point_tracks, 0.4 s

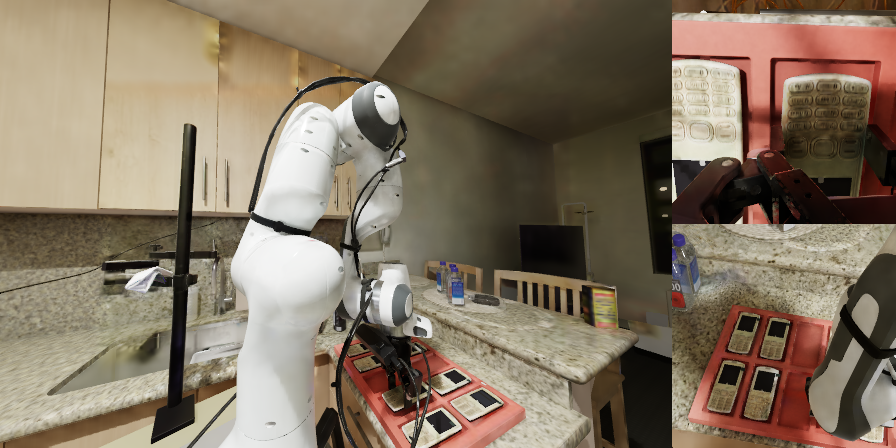R 169 451 498, 4 100 -5, -41 6 91, 55. Camera 467, -1 -100 5
0: (397.2, 347.5, 0.504)
1: (410.6, 405.7, 0.464)
2: (390.2, 384.0, 0.532)

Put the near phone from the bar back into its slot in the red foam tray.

0: (396.7, 351.4, 0.504)
1: (407.5, 407.6, 0.470)
2: (391.3, 389.7, 0.525)
